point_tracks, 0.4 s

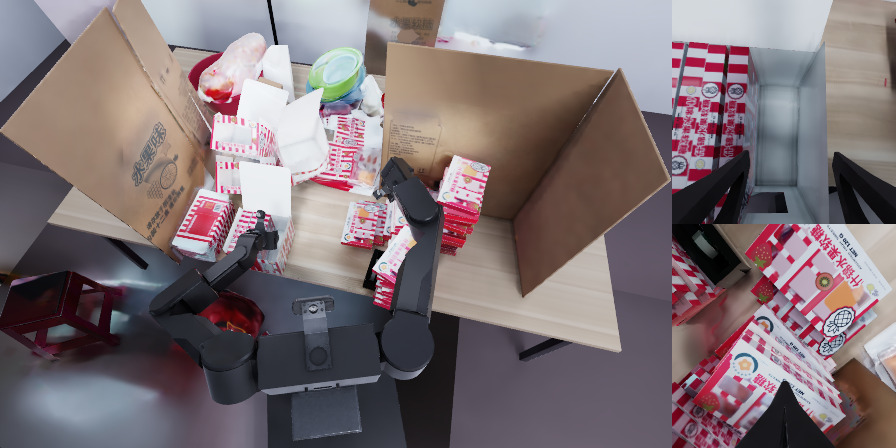R 215 -91 1385, -8 57 82, -56 -71 44, 0. L -251 49 1361, 21 -8 97, 97 9 -21, 62. Camera 1390, -2 -50 -86
0: (398.8, 179.4, 1.287)
1: (393.5, 202.0, 1.381)
2: (390.3, 198.5, 1.389)
10: (255.9, 241.1, 1.244)
11: (279.8, 238.1, 1.352)
12: (259.5, 236.0, 1.369)

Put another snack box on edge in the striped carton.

0: (398.3, 179.6, 1.288)
1: (393.0, 202.3, 1.381)
2: (389.7, 198.7, 1.390)
10: (266.6, 234.1, 1.254)
11: (292.7, 230.4, 1.353)
12: (273.0, 230.1, 1.381)
